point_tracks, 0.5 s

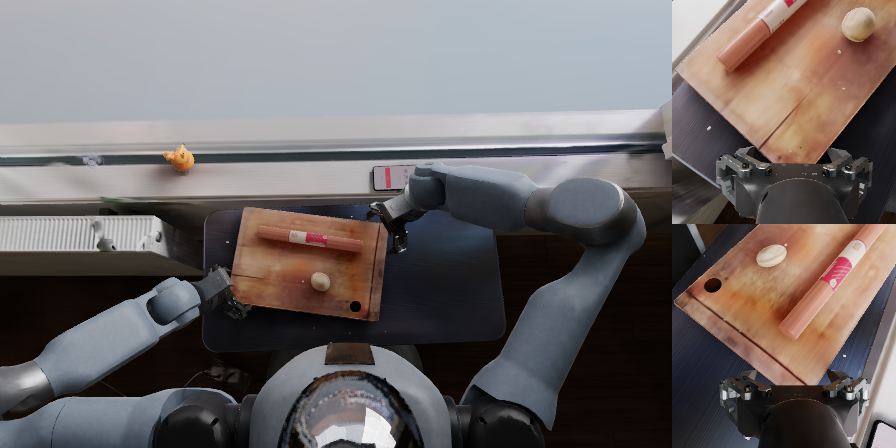R 108 37 1222, -32 41 86, -49 -84 22, 101. L -247 169 1198, 25 4 97, 55 82 -17, 103. Camera 1225, -1 -22 -98
0: (395.8, 219.2, 1.119)
1: (388.2, 257.4, 1.209)
2: (365.1, 218.8, 1.236)
10: (218.7, 293.9, 1.082)
11: (253.5, 309.0, 1.187)
12: (229.5, 269.1, 1.208)

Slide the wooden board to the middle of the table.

0: (407.9, 217.3, 1.110)
1: (400.3, 255.4, 1.200)
2: (374.2, 220.0, 1.222)
10: (253.4, 300.4, 1.066)
11: (287.6, 312.5, 1.171)
12: (262.0, 274.3, 1.192)
